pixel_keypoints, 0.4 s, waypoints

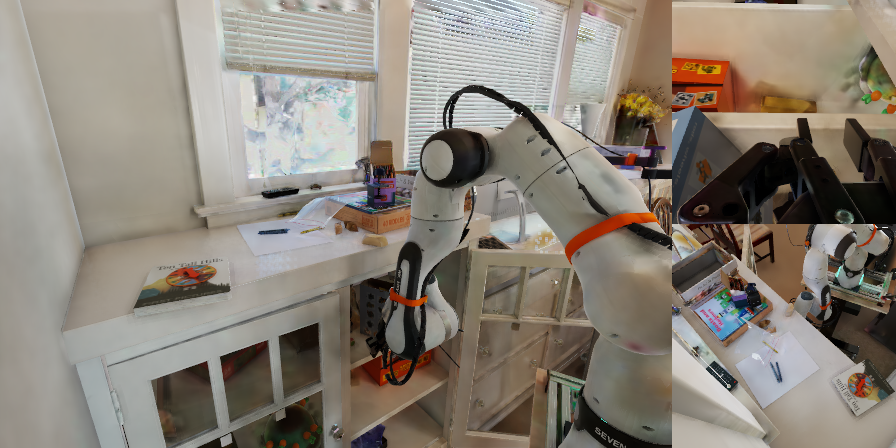R 127 384 986, -22 77 60, -84 16 -52, 31. Camera 697, -2 -96 -29

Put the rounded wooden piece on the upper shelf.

R570625410566668401555677404
